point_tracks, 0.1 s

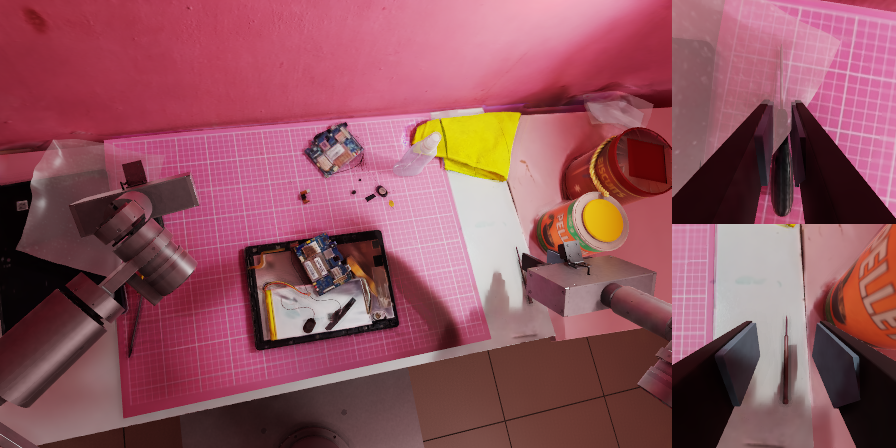R 355 64 761, -23 -24 94, 97 -12 20, 41. L -306 -49 717, -30 -17 94, 93 -28 24, 11. Camera 743, 17 -25 -95
0: (595.1, 286.9, 0.648)
1: (525.2, 263.6, 0.755)
2: (556.2, 258.6, 0.768)
10: (139.4, 202.9, 0.604)
11: (158.5, 191.2, 0.721)
12: (138.6, 196.3, 0.713)

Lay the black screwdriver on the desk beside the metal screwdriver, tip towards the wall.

0: (595.1, 287.1, 0.648)
1: (525.2, 263.8, 0.755)
2: (556.1, 258.8, 0.768)
10: (139.1, 202.6, 0.602)
11: (154.4, 191.9, 0.717)
12: (141.7, 195.2, 0.712)
